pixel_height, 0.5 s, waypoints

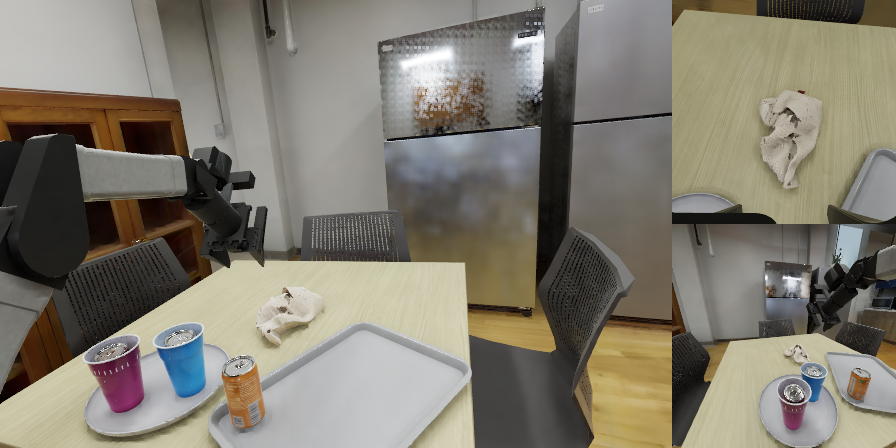R -216 230 693, 14 67 73, 98 0 -18, 74. Camera 453, -3 23 97, 99 11 0

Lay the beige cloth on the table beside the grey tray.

R245265218499500500499
